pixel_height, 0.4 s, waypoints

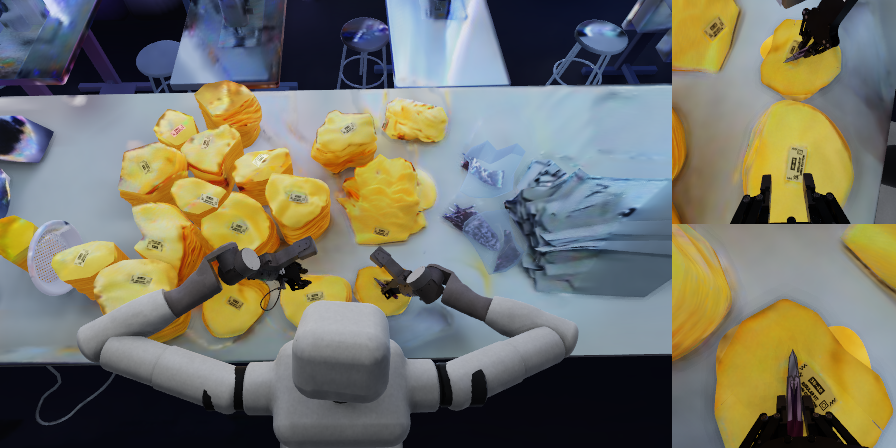R 154 1267 461, -31 90 30, 70 0 72, 15. L -97 1094 429, 55 82 18, 32 0 -95, 29. Camera 1309, -1 88 48, 100 1 0

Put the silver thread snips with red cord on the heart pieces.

R386288033500500500485 L305277215500500500501
